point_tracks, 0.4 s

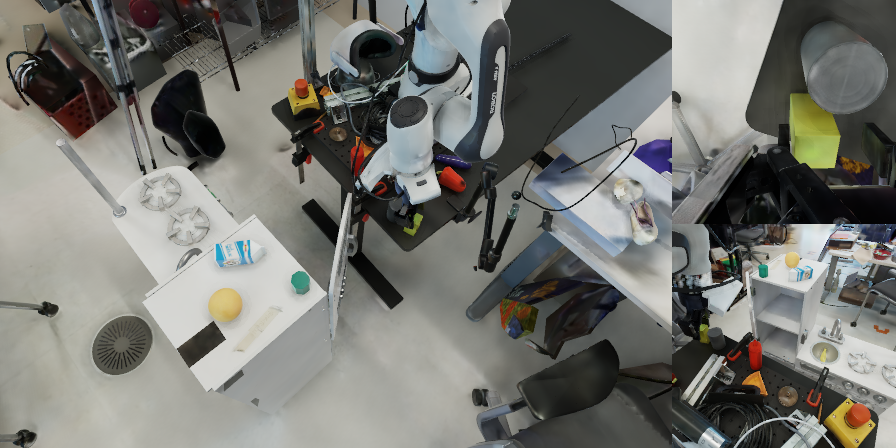R 190 -20 1052, 17 53 83, 49 -78 39, 56. Camera 1535, 0 -45 -89
0: (412.9, 186.2, 0.952)
1: (407.2, 227.8, 1.037)
2: (420.3, 203.9, 1.067)

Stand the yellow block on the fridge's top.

0: (412.2, 191.0, 0.955)
1: (407.3, 232.2, 1.040)
2: (420.4, 208.4, 1.069)
